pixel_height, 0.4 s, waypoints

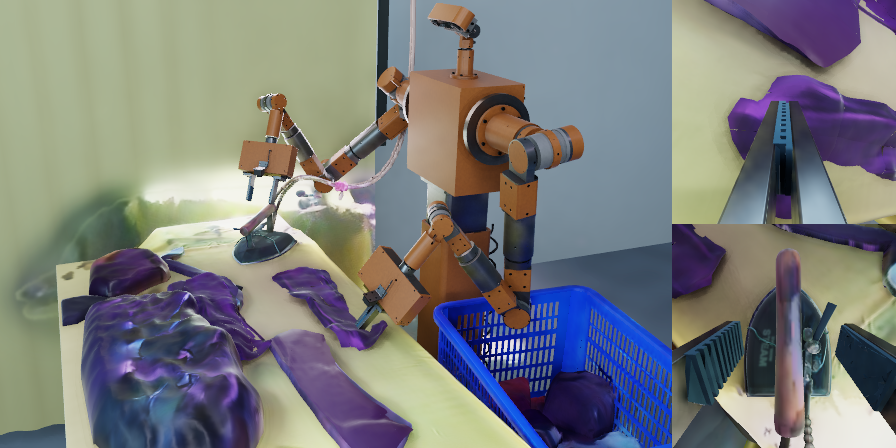R -217 692 2113, -18 89 -43, -93 0 38, 63. L 60 795 1536, -56 82 7, -51 -42 75, 0. Camera 850, 0 34 94, 100 0 0

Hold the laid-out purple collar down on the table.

R261200152500499500499 L364324052500500500500
